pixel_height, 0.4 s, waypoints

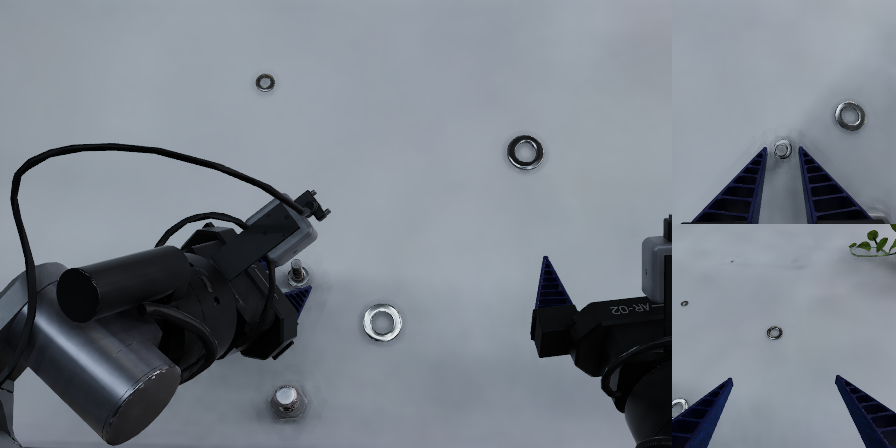R 226 767 196, -11 57 81, 99 2 12, 103. L -39 862 204, 50 78 39, 61 1 -79, 34. Camera 893, 0 96 28, 100 0 0

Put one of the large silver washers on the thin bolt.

L288250086500500500501
